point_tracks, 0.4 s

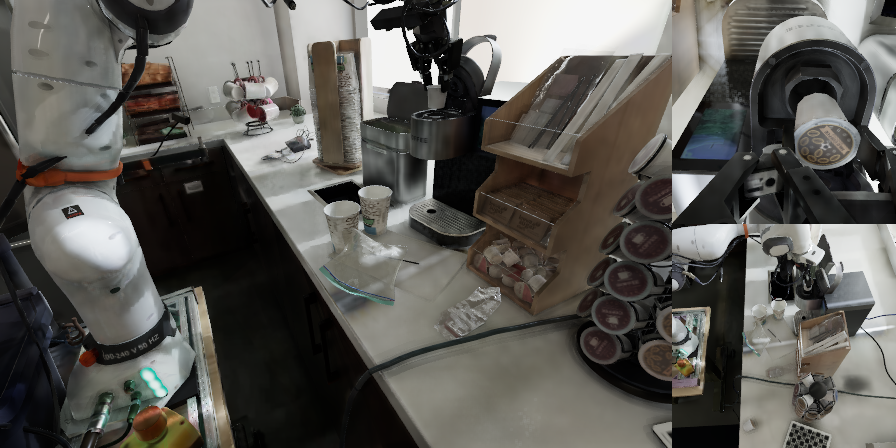R 226 -309 733, 29 77 57, -50 -38 78, 49. Camera 464, -9 -87 -49
0: (430.0, 26.6, 0.665)
1: (448.9, 87.0, 0.706)
2: (426.0, 85.3, 0.760)

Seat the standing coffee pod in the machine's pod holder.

0: (429.1, 44.7, 0.680)
1: (444.9, 102.1, 0.729)
2: (428.6, 100.0, 0.769)
